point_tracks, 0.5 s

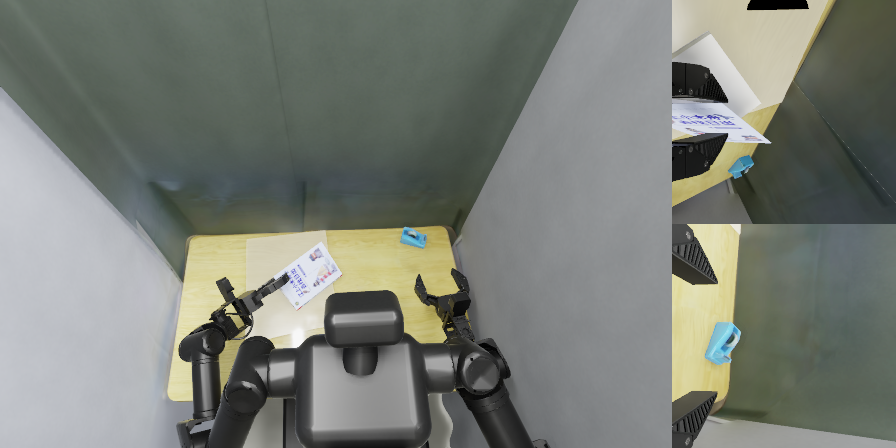R 321 150 1234, -17 -68 71, 98 -15 9, 108. L -183 186 1288, 64 -43 63, 61 -21 -76, 35. Camera 1289, -2 -52 -85
0: (447.5, 299.7, 1.149)
1: (414.8, 272.7, 1.229)
2: (452.1, 266.4, 1.240)
10: (255.4, 297.5, 1.212)
11: (286.7, 277.3, 1.267)
12: (278.8, 278.9, 1.309)

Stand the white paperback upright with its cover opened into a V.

0: (447.5, 299.6, 1.149)
1: (414.8, 272.7, 1.228)
2: (452.1, 266.3, 1.240)
10: (261.9, 306.7, 1.197)
11: (294.2, 285.2, 1.236)
12: (285.1, 281.2, 1.277)
